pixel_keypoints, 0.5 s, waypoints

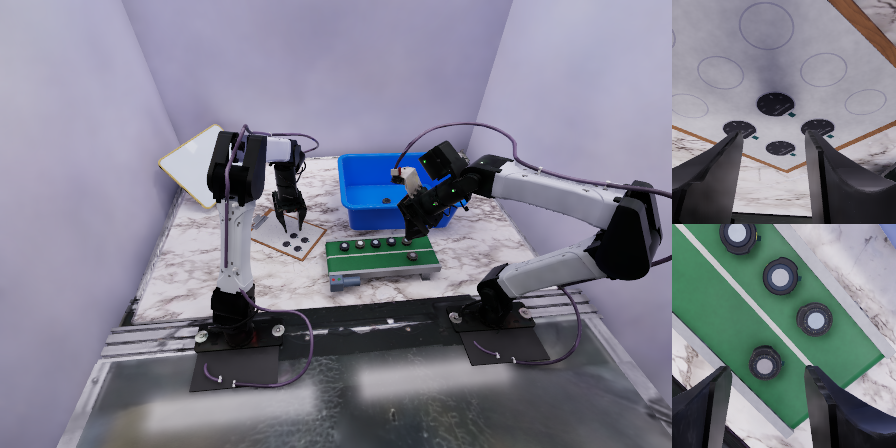R 198 11 822, -48 36 80, 58 -56 60, 46. L -134 5 976, -1 74 67, 96 -17 20, 40. Camera 710, 0 -73 -68

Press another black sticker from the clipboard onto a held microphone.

R599383558563437532568416544 L453456500467500501446505499
